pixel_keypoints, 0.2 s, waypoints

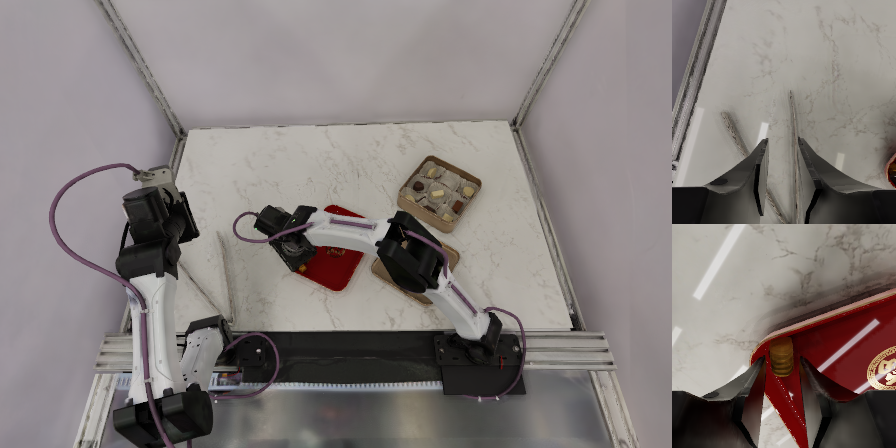R -100 103 1004, -18 25 95, 76 -58 30, 28. L -341 -4 842, -18 -38 91, 97 -24 9, 23. Camera 945, -4 -50 -86

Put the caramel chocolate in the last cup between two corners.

R468546505458565506469551503 L339532500362493500340501500
